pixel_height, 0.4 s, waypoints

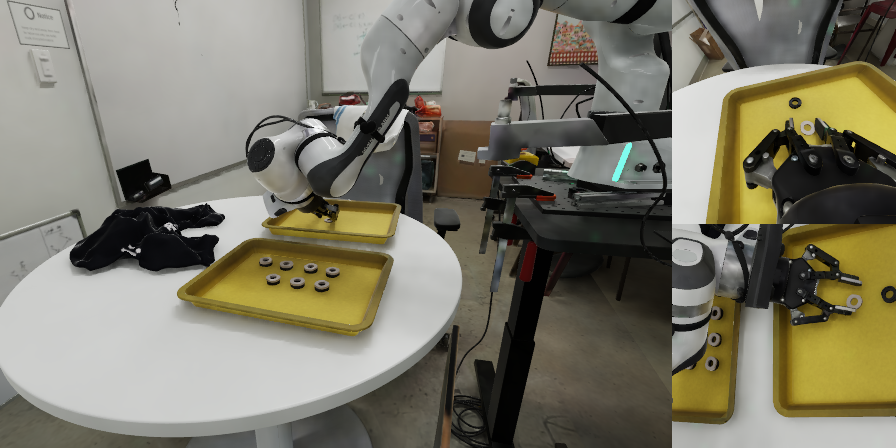R -28 324 915, 35 62 71, 87 6 -48, 39. Camera 342, 0 36 93, 100 1 0

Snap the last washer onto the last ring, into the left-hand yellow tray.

R331210037473526526499
